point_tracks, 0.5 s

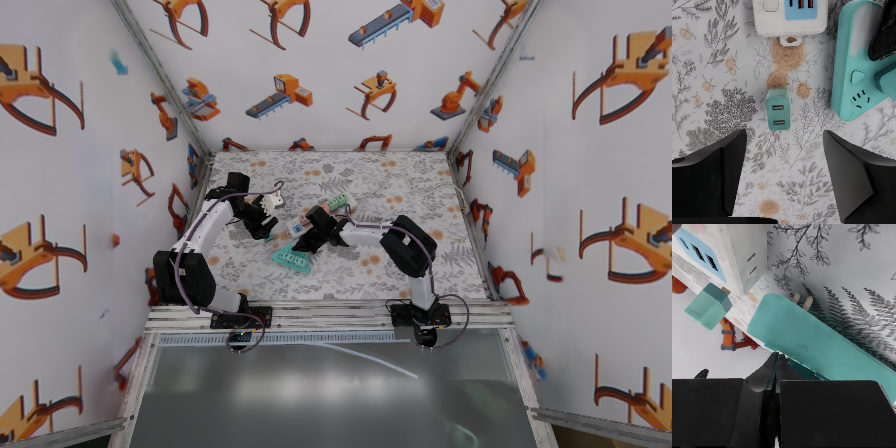R -147 86 970, -65 24 72, 52 83 19, 0. L -258 12 937, 39 23 89, 51 75 -42, 69. Camera 943, 1 -48 -87
0: (315.3, 241.1, 0.883)
1: (294.6, 245.0, 0.968)
2: (297.6, 249.5, 0.972)
10: (239.4, 219.2, 0.830)
11: (268.7, 237.2, 0.918)
12: (258.9, 218.2, 0.955)

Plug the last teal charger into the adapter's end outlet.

0: (315.7, 241.8, 0.886)
1: (295.6, 246.2, 0.972)
2: (298.6, 250.6, 0.976)
10: (240.8, 221.1, 0.851)
11: (269.4, 238.1, 0.940)
12: (258.9, 220.0, 0.978)
